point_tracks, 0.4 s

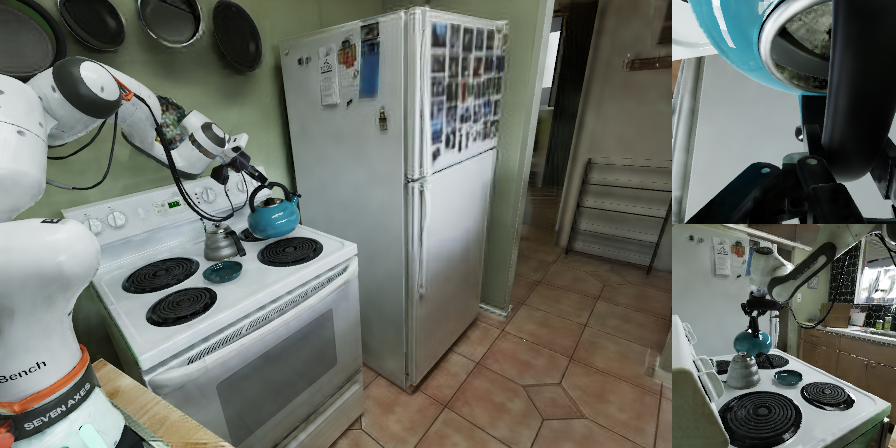R -247 -141 1207, 62 53 58, -51 -28 81, 29. Camera 545, -8 -92 -37
0: (242.7, 164.4, 1.138)
1: (270.7, 186.7, 1.187)
2: (266.0, 184.2, 1.227)

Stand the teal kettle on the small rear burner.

0: (240.0, 162.5, 1.211)
1: (260.4, 181.7, 1.301)
2: (256.6, 181.3, 1.311)
